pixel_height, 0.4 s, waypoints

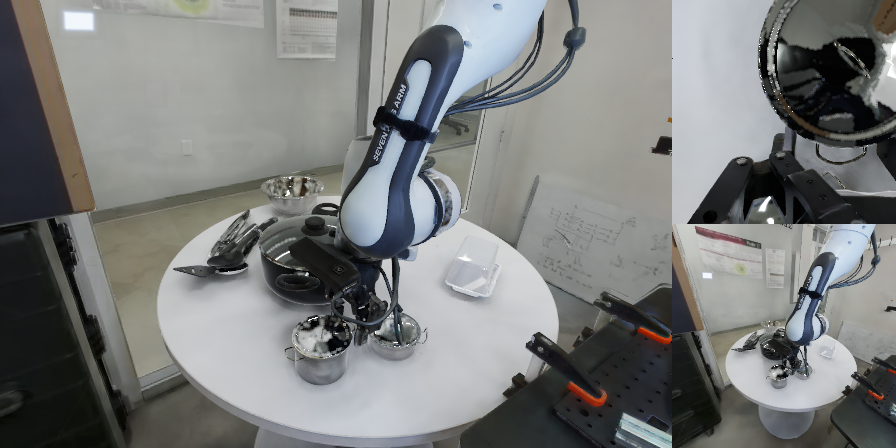R 34 472 519, -10 99 -9, -60 1 80, 58. Camera 518, 1 45 89, 100 -3 0

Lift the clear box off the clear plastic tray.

R355312083500499500502
